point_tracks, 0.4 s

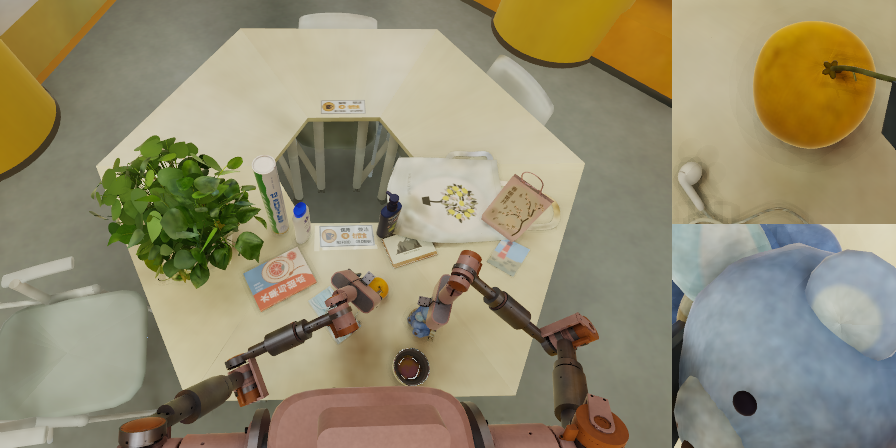R 301 280 1181, -1 46 89, 34 -83 43, 56. L 103 196 1204, 37 2 93, 73 61 -30, 78. Camera 1258, 1 -46 -89
0: (441.1, 302.4, 1.074)
1: (428.5, 324.1, 1.165)
2: (434.2, 301.5, 1.197)
10: (356.2, 290.3, 1.093)
11: (379.6, 295.0, 1.190)
12: (356.6, 274.9, 1.219)

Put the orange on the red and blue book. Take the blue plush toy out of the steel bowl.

0: (440.7, 301.8, 1.072)
1: (428.2, 323.2, 1.163)
2: (433.4, 301.9, 1.194)
10: (360.6, 296.6, 1.105)
11: (383.9, 300.6, 1.201)
12: (361.1, 280.4, 1.231)
